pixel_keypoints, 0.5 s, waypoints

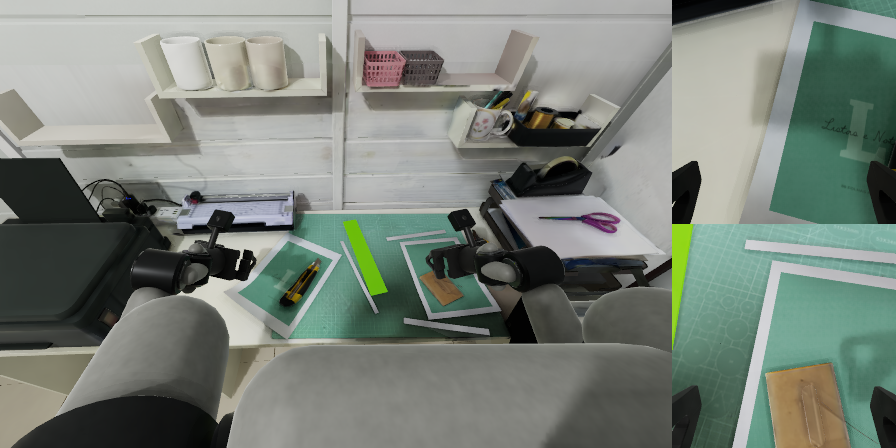R 275 82 645, -18 6 98, 96 -19 19, 89. L -247 85 634, 17 7 98, 97 17 -18, 90. Base. Camera 656, 0 -70 -71

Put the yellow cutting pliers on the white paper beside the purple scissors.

R643554500589556500627542500 L369557500420558501383545499 B524503501
